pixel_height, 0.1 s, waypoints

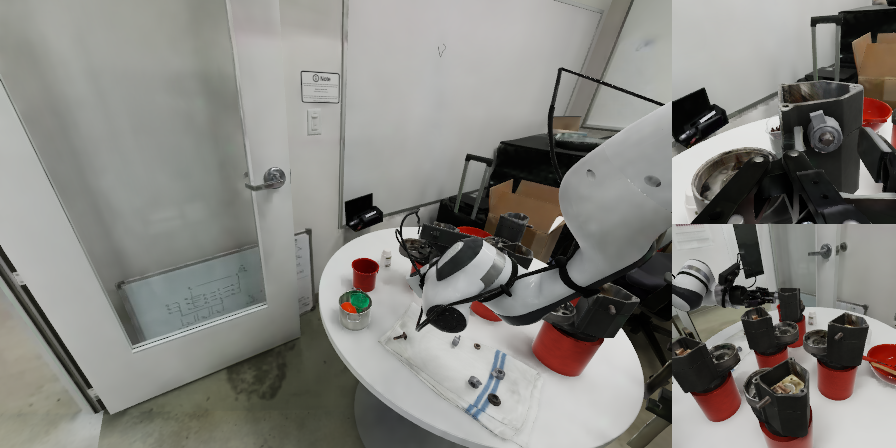R 320 399 663, 35 7 93, 93 9 -36, 40. Camera 607, 1 46 89, 100 -2 0

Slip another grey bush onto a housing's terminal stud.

R444247208505500501501
